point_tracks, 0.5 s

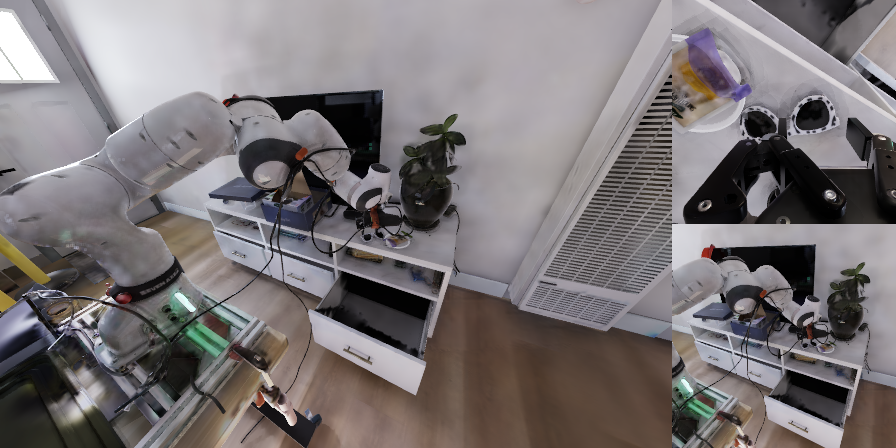R 154 36 980, 0 66 75, -100 6 -6, 58. Camera 1121, -7 -84 -54
0: (372.7, 213.6, 0.890)
1: (377.6, 231.3, 0.982)
2: (360.9, 232.3, 0.977)

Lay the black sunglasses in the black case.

0: (372.6, 216.5, 0.891)
1: (377.5, 233.5, 0.985)
2: (360.8, 237.0, 0.969)
